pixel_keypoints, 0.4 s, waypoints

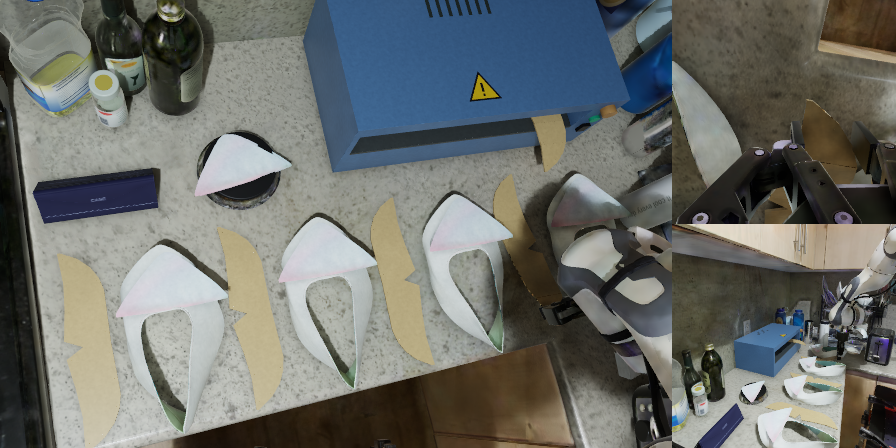R 358 135 1005, -26 25 93, -89 31 -34, 40. Camera 953, 22 -27 -94

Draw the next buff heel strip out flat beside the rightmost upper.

R762617528722630518712637532
